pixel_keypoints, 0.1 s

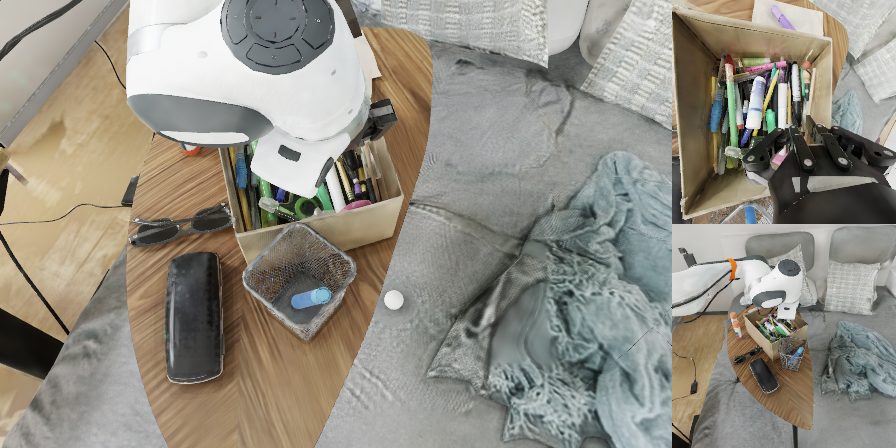R 13 -95 674, 14 10 98, 93 -35 -10, 23. Camera 648, 0 -45 -89

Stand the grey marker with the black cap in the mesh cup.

R499347539500398531526382532
